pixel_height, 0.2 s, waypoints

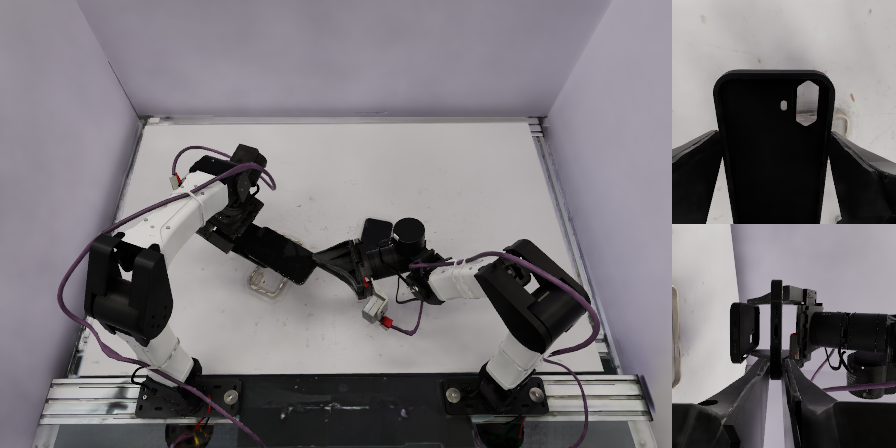R -40 792 390, -97 7 -22, -7 -100 -1, 8. L -226 840 487, -35 91 23, 49 -3 87, 75. Camera 966, -1 86 52, 100 1 0

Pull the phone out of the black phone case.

R331253155500546493492 L233234114498510500460
